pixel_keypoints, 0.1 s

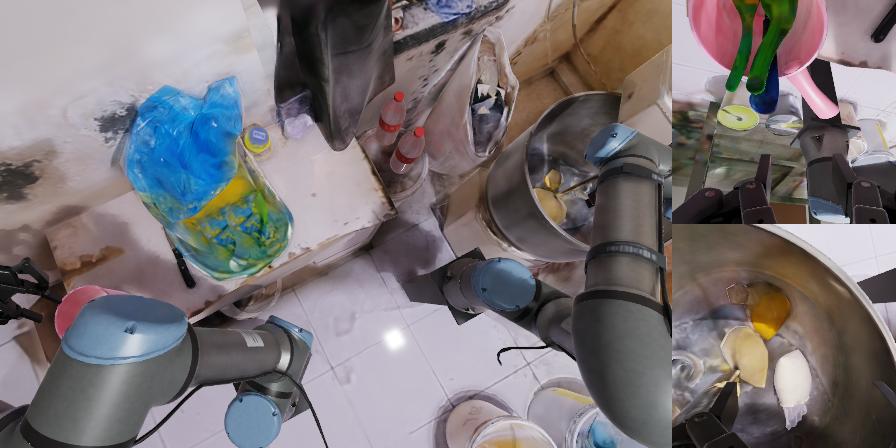R 663 -59 868, 2 31 95, -97 23 -5, 88. L -573 166 697, 47 58 67, 68 -72 14, 43. Camera 1224, 0 -19 -98

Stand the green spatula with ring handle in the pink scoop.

R806434500 L138588438219602471194639471
